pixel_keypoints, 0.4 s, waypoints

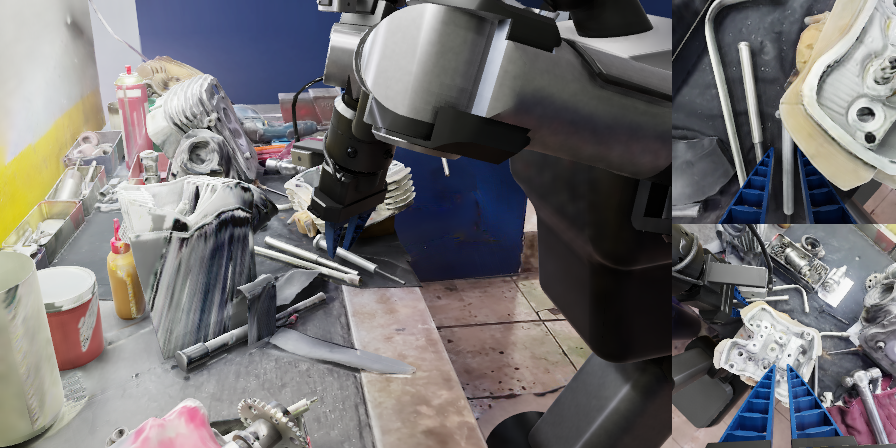R 22 -198 1027, -28 96 5, -76 -26 60, 11. L 7 33 947, -19 78 60, 70 -32 64, 25. Camera 432, 0 -92 -40

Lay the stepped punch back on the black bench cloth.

R536198500521312501507308499 L522437506515532504495546508
